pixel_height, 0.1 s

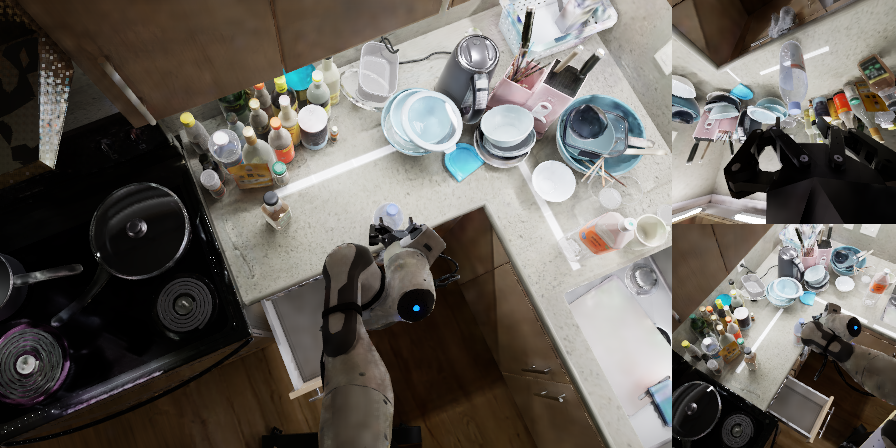R 151 1164 286, 0 77 64, -100 1 0, 66. Camera 1464, 1 97 23, 100 -1 0

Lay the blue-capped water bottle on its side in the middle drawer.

R395220293500500500499
